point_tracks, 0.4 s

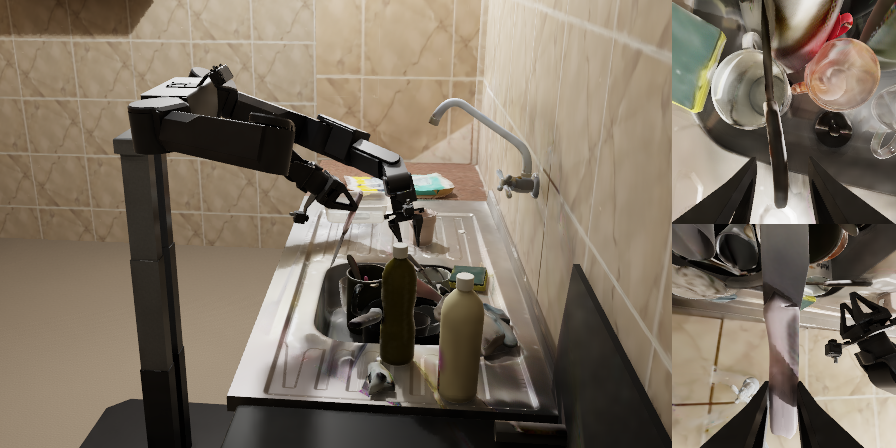R 37 -44 1737, 79 51 34, -22 -29 93, 20. L 197 54 1968, 19 98 -1, -98 19 -5, 39. Camera 789, 0 -94 -34
0: (311.0, 178.6, 1.696)
1: (353.9, 207.9, 1.718)
2: (349.8, 203.2, 1.756)
10: (401.2, 199.9, 1.970)
11: (399.0, 246.2, 1.967)
12: (420.6, 242.0, 1.970)

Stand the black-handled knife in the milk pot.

0: (318.1, 175.4, 1.731)
1: (361.4, 197.6, 1.767)
2: (358.3, 196.5, 1.786)
10: (401.1, 207.8, 1.990)
11: (401.1, 253.3, 2.000)
12: (422.0, 247.4, 2.008)
